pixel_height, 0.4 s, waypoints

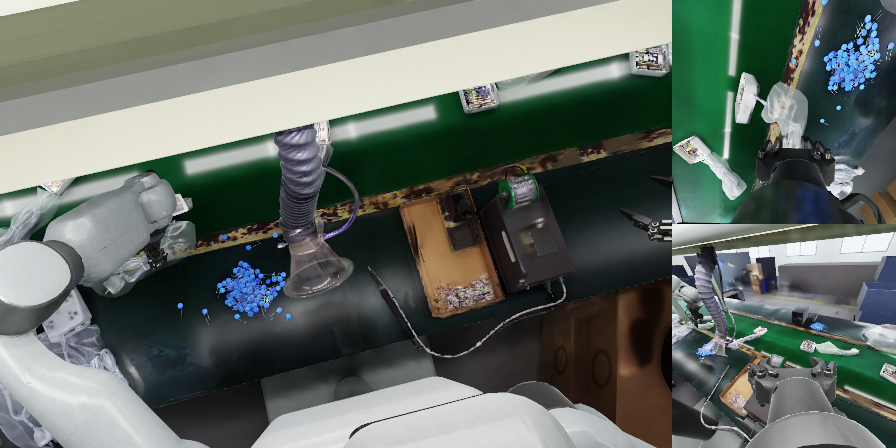R 536 853 256, -57 58 59, 73 4 68, 89. L -419 1124 183, -27 94 -19, 52 -2 -85, 40. Camera 1235, 0 97 23, 100 0 0

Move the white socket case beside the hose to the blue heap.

L143315117498446504460
